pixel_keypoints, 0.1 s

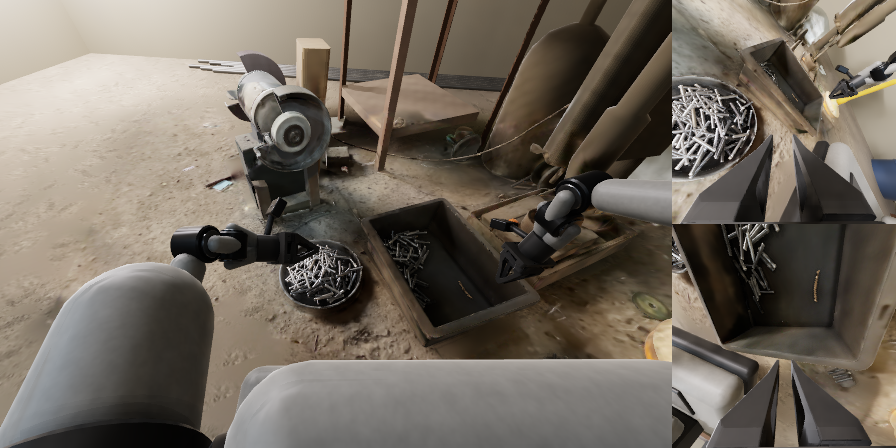R 390 127 640, -28 73 62, 93 4 37, 14. L -56 60 639, 83 8 55, 56 -13 -82, 23. Base. Camera 748, 0 -69 -72

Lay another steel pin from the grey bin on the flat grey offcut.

R691531531651580533657578531 L426536500482538495471539504
